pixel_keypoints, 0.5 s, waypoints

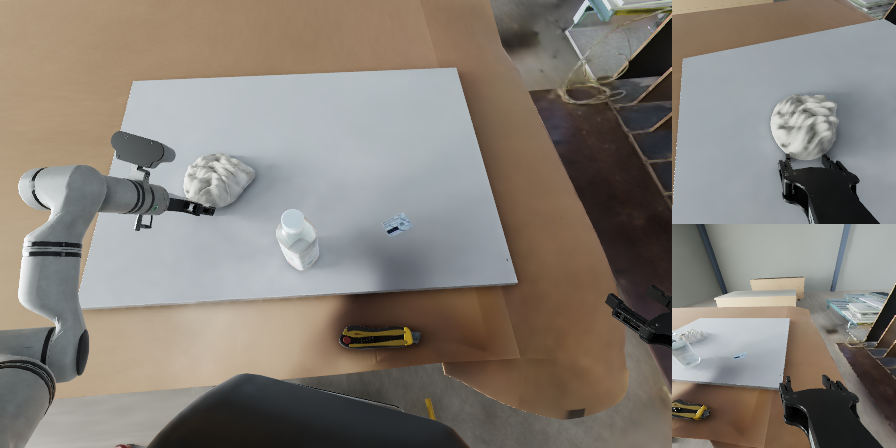R 457 115 518, -16 -50 85, 98 -16 10, 63. L -315 -41 771, 14 2 99, 94 31 -14, 63. Camera 721, 0 -42 -91

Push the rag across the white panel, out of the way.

L326452480377469483345452484
